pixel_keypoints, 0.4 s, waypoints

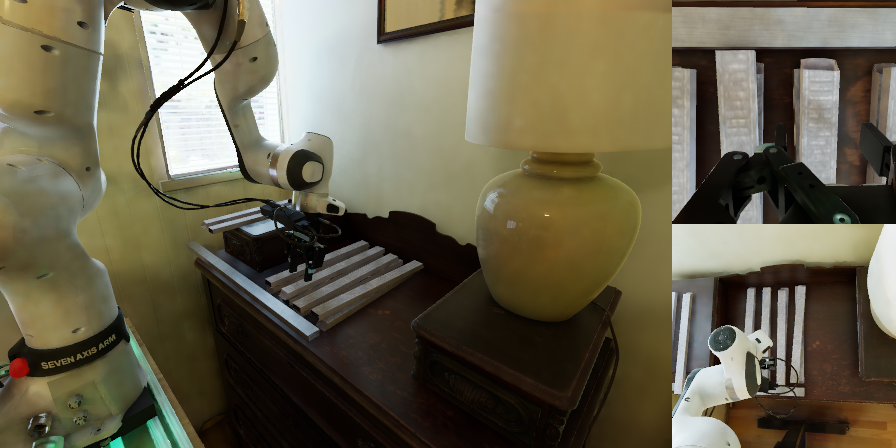R -91 127 843, -14 96 23, -69 -26 67, 59. Camera 463, -1 -94 -35

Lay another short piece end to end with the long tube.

R470522517475596520458581515
